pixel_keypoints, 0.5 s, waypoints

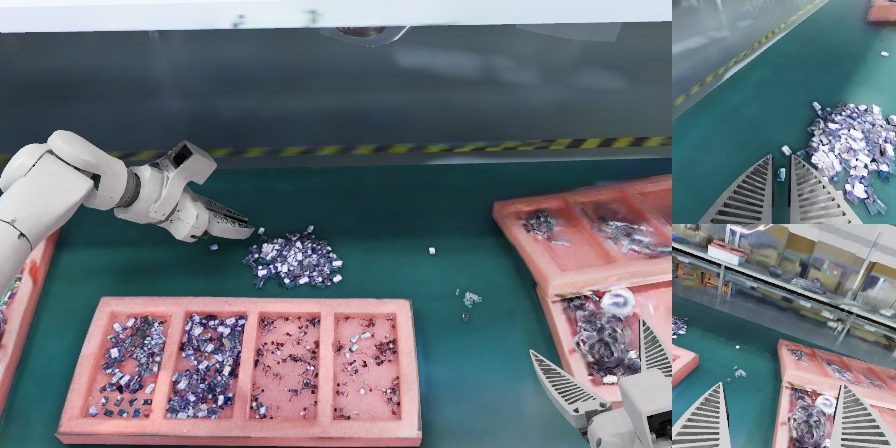R 303 144 708, -2 -45 89, 94 -32 -14, 119. L -160 4 1018, 54 22 81, 57 61 -55, 17. Camera 796, -1 -66 -75

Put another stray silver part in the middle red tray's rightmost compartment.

L356481504414518502402496505
